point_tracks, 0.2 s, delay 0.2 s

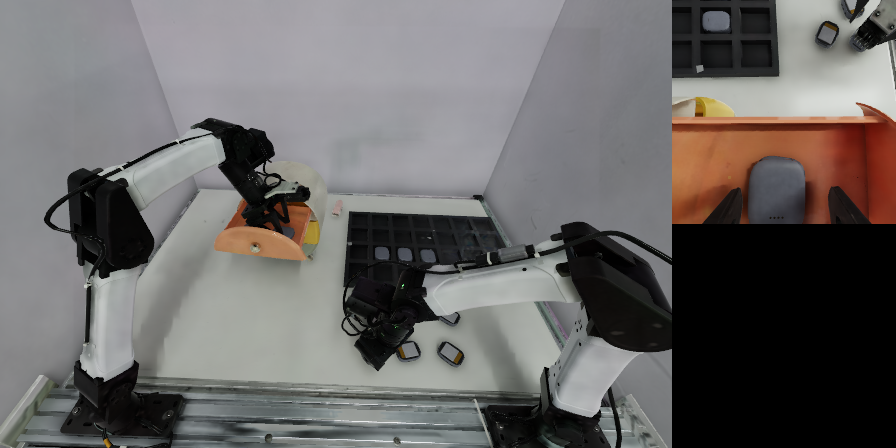R 94 277 653, -11 65 75, -72 46 -51, 66. L -129 6 697, 48 73 49, -12 61 -78, 59. Camera 672, 2 -75 -66
0: (391.7, 327.0, 0.563)
1: (390.2, 335.3, 0.675)
2: (365.1, 361.6, 0.631)
10: (250.6, 186.4, 0.638)
11: (277.1, 237.0, 0.666)
12: (286.1, 216.6, 0.728)

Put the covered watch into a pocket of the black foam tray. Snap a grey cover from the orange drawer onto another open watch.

0: (389.9, 331.2, 0.568)
1: (387.1, 339.1, 0.680)
2: (362.3, 365.8, 0.633)
10: (255.0, 187.2, 0.641)
11: (279.5, 237.8, 0.674)
12: (288.3, 217.0, 0.734)
